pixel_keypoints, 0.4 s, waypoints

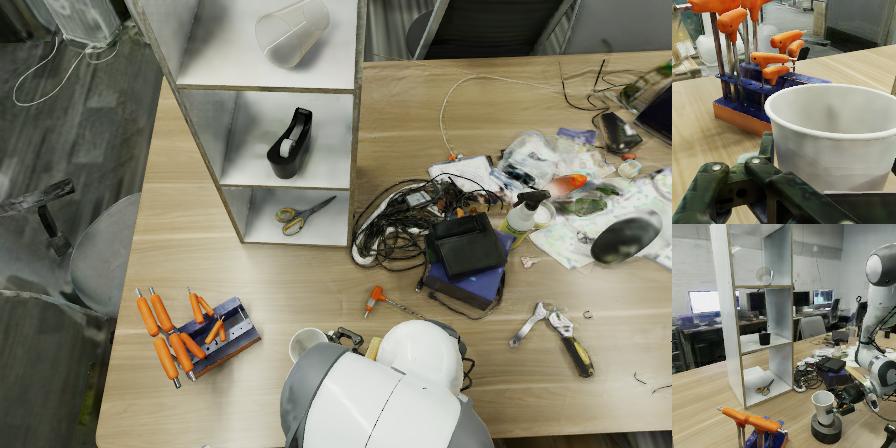R -59 280 998, -88 -26 39, 42 -80 42, 81. Camera 1155, 0 -46 -89

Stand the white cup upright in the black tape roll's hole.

R526722513468721514486663511
